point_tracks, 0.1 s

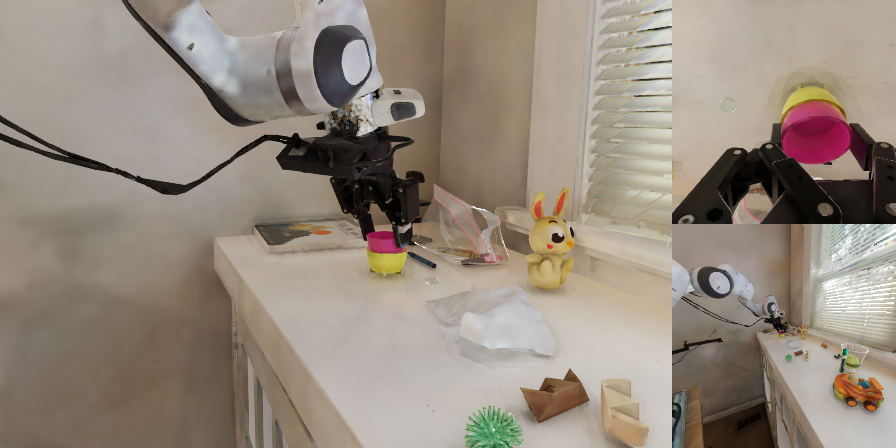R 71 19 830, 24 87 43, -71 -14 69, 59. Camera 238, 0 -98 -20
0: (367.0, 160.4, 0.778)
1: (407.3, 241.5, 0.803)
2: (365.1, 232.9, 0.857)

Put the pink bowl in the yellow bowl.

0: (366.9, 160.4, 0.779)
1: (397.7, 239.6, 0.814)
2: (373.7, 234.7, 0.845)
